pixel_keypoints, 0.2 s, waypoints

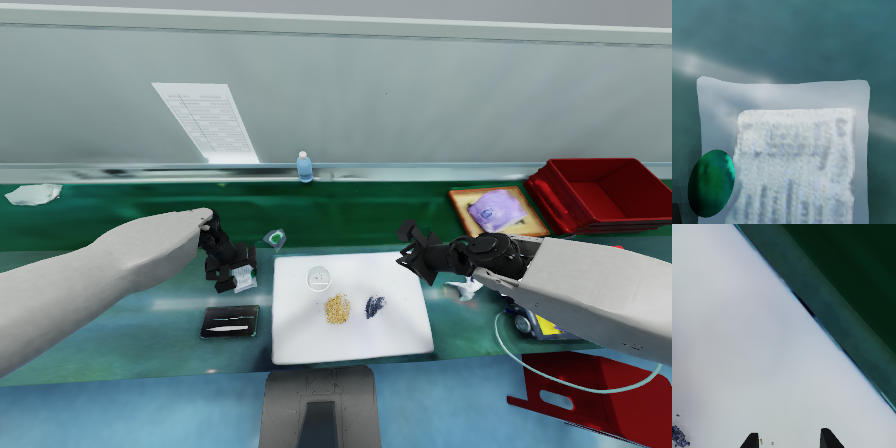R 173 89 506, -44 15 89, 59 -69 41, 24. L -296 148 601, 5 68 73, -94 29 -20, 89. Base. Camera 609, 4 -48 -88

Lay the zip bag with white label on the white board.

R608551500561562497571540503 L387536500386580499425560502 B500500500
